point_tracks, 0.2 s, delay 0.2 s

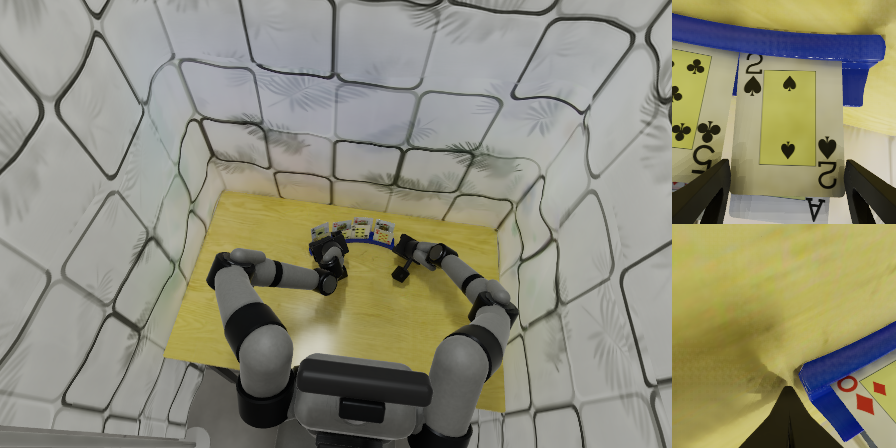R 211 77 1340, -35 -5 94, -82 -46 -33, 0. L -40 49 1265, -28 -33 90, -90 40 -14, 61. Camera 1210, 3 -49 -87
0: (417.3, 250.7, 1.227)
1: (400.4, 247.9, 1.343)
2: (395.8, 245.3, 1.336)
10: (333.8, 254.1, 1.157)
11: (311.8, 244.4, 1.260)
12: (334.9, 234.0, 1.271)

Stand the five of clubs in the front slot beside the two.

0: (415.9, 250.4, 1.227)
1: (399.2, 247.7, 1.342)
2: (394.7, 245.0, 1.336)
10: (334.5, 253.1, 1.156)
11: (313.2, 243.4, 1.260)
12: (334.8, 233.8, 1.270)
